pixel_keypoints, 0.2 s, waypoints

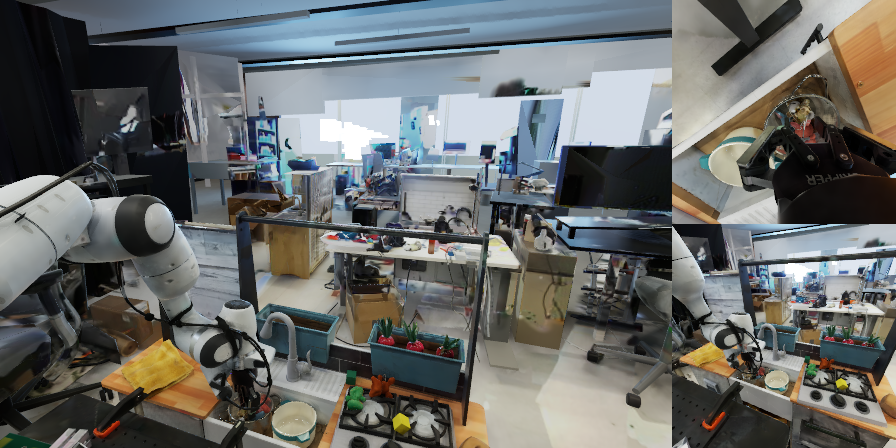R -261 544 940, 0 97 25, -63 -20 75, 50. Camera 840, 0 -97 -26

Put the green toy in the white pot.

R415707489424772485412747493
